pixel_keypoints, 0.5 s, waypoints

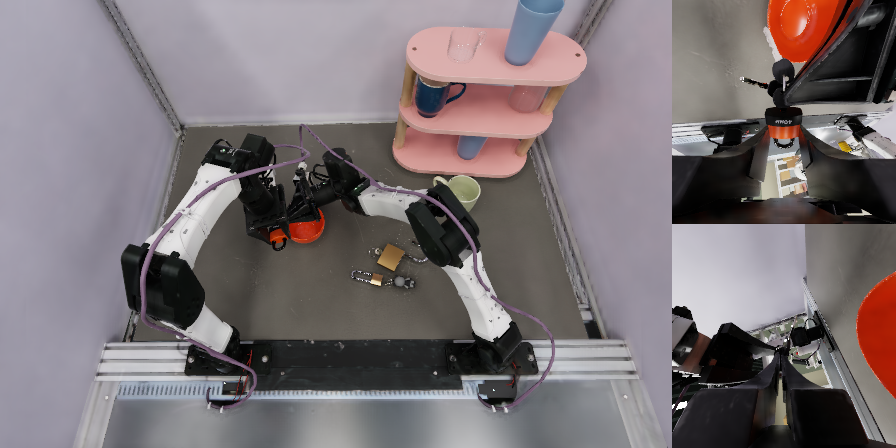R -126 -13 919, -93 36 0, 26 69 68, 4. L -132 23 876, 24 43 87, 95 -28 -13, 42. Camera 949, -4 -49 -87

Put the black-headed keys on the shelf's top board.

R494459510446479517449486512 L421480501447515503439518497
